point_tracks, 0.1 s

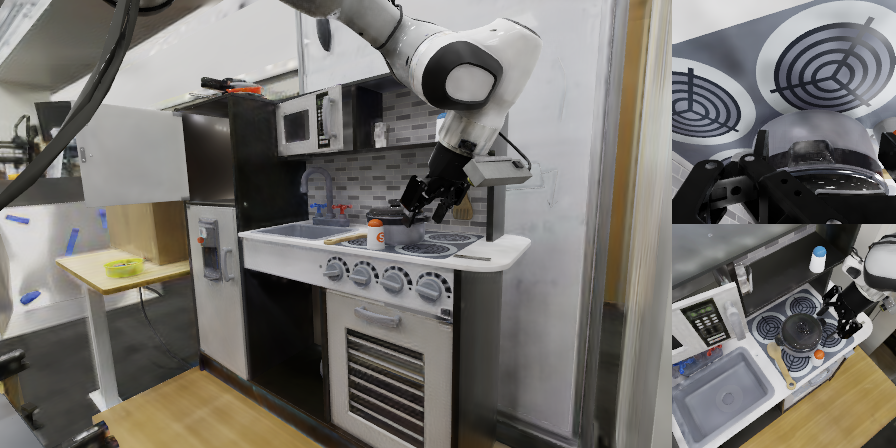R 169 -3 652, -26 79 56, -84 10 -53, 80. Camera 146, -3 -99 -15
0: (448.7, 169.1, 0.585)
1: (438.6, 220.0, 0.678)
2: (402.7, 224.8, 0.626)

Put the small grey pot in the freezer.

0: (448.9, 168.0, 0.583)
1: (438.7, 219.3, 0.676)
2: (402.7, 224.1, 0.623)
